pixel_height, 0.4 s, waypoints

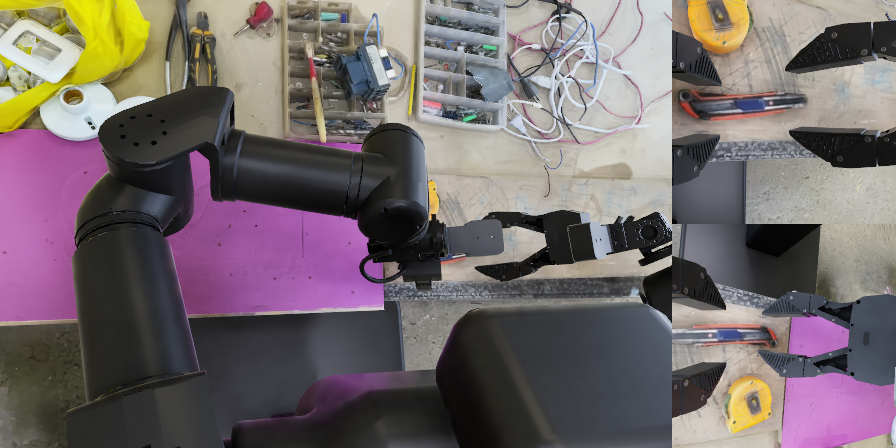R 436 751 74, -57 82 -8, -14 -1 99, 56. L 349 791 57, 42 91 1, 4 -1 -100, 50. Camera 853, 24 96 14, 97 -24 0

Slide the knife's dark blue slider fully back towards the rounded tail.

R479249102500500500501 L422256097502500500502
